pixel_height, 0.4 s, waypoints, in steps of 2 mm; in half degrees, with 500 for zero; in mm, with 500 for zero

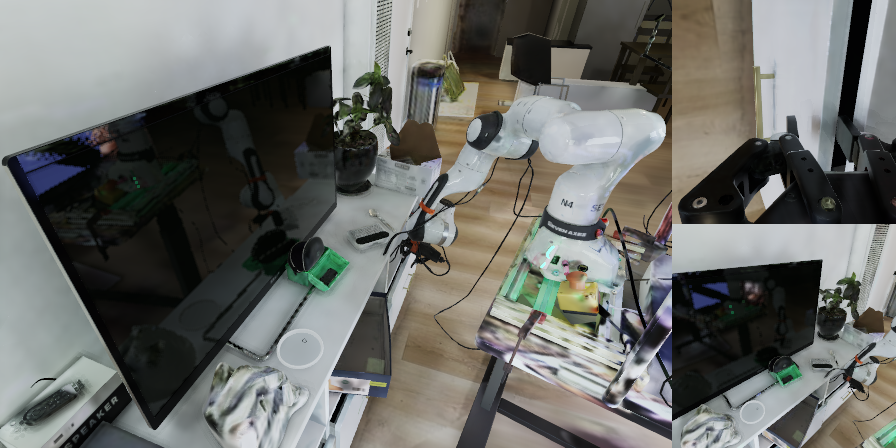R 306 1024 1232, -29 95 14, -87 -32 36, 38. Camera 1301, 0 56 83, 100 0 0

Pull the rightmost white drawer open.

R409265133498501499499
